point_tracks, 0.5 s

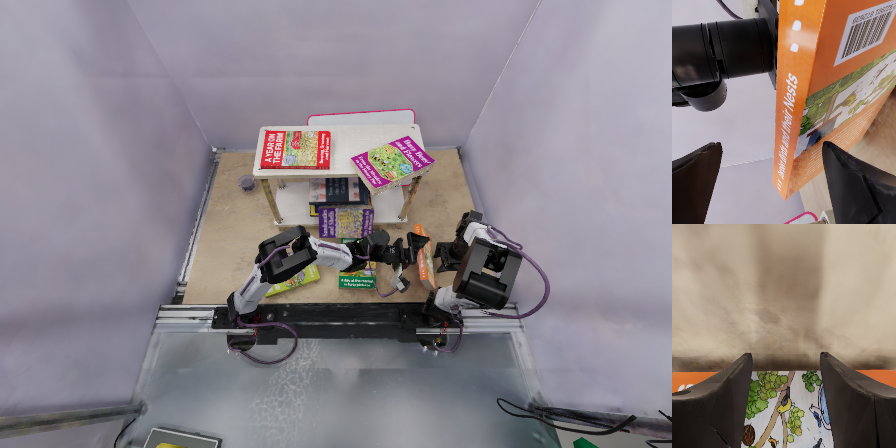R 373 142 987, 8 51 85, -1 86 -52, 51. L 276 76 897, 98 11 17, -20 52 83, 77. Camera 952, -1 -49 -87
0: (448.9, 248.8, 0.884)
1: (438.1, 254.4, 1.005)
2: (441.8, 272.8, 0.969)
10: (385.6, 243.9, 0.877)
11: (413.8, 253.8, 0.938)
12: (427.5, 240.3, 0.857)

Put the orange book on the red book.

0: (449.1, 248.6, 0.883)
1: (438.4, 254.0, 1.004)
2: (442.0, 272.3, 0.968)
10: (384.7, 245.5, 0.886)
11: (411.9, 255.8, 0.949)
12: (426.0, 242.5, 0.871)
